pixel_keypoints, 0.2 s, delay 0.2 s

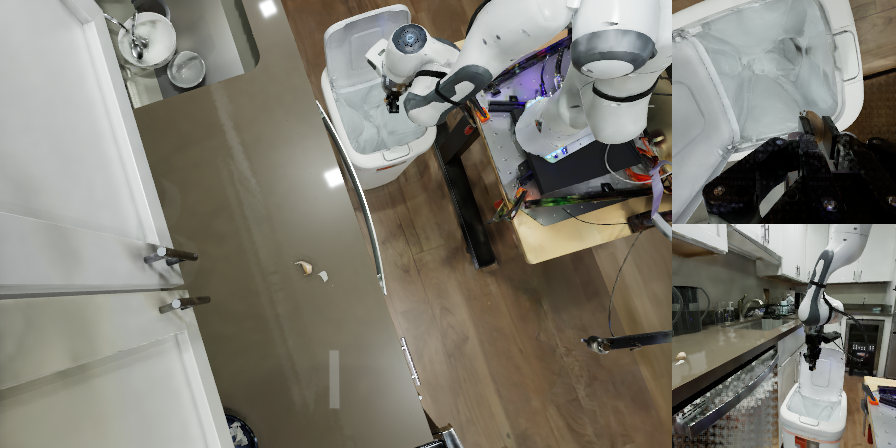R 150 -345 1327, 0 11 99, 2 99 -11, 16. Camera 1149, 0 -12 -99

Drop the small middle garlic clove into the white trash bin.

R559289537553310533554319534
